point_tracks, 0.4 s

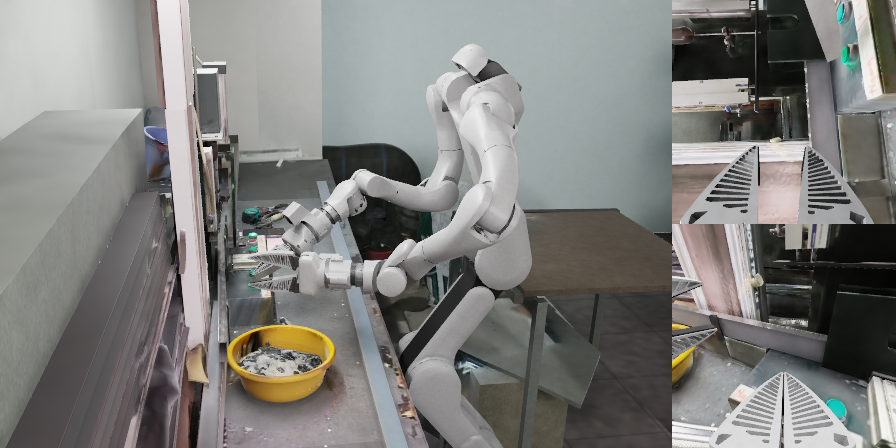R -206 133 1846, -74 62 -26, -53 -28 80, 0. L -198 112 1693, -99 -4 11, 0 95 30, 58. Camera 871, 0 -94 -34
0: (292.2, 245.6, 1.878)
1: (259.8, 275.6, 1.838)
2: (256.5, 273.0, 1.854)
10: (303.1, 272.4, 1.679)
11: (254.9, 285.1, 1.705)
12: (253.9, 255.1, 1.682)

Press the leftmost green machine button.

0: (292.0, 249.2, 1.882)
1: (259.6, 279.1, 1.843)
2: (256.3, 276.5, 1.859)
10: (303.1, 272.4, 1.679)
11: (254.9, 285.1, 1.705)
12: (253.9, 255.0, 1.682)
